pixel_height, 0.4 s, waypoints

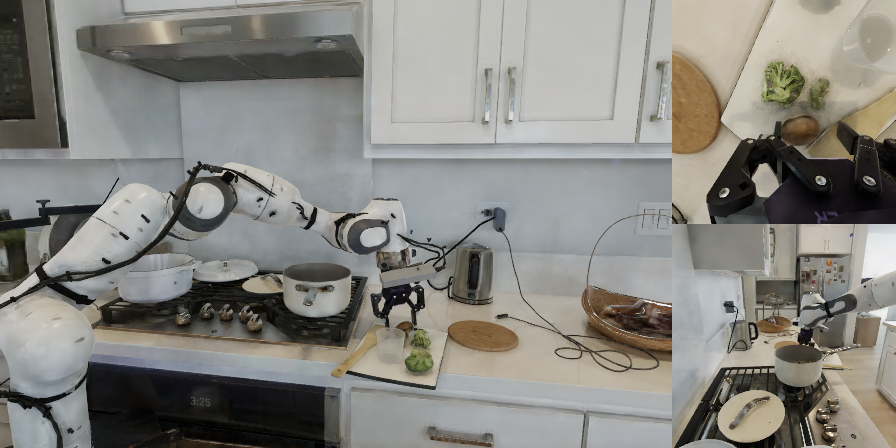R 174 448 1040, 14 99 0, -98 13 -17, 69. Camera 489, 0 16 99, 100 0 0

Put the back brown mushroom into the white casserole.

R405331024503499498501
